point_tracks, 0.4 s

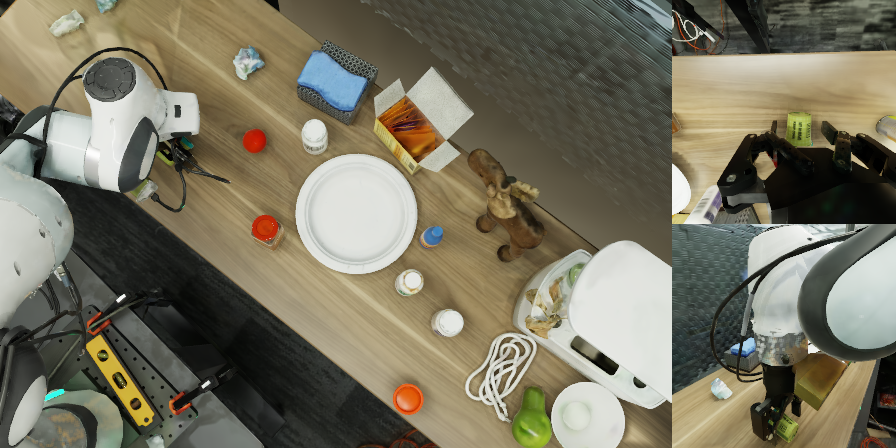R -301 -133 1223, -2 18 98, -76 -64 10, 73. Camera 1212, 0 -16 -99
0: (153.0, 129.6, 1.105)
1: (188.4, 166.8, 1.218)
2: (150.7, 134.3, 1.228)

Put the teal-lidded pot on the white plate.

0: (164.4, 98.4, 1.059)
1: (187.3, 155.7, 1.162)
2: (144.1, 118.3, 1.172)
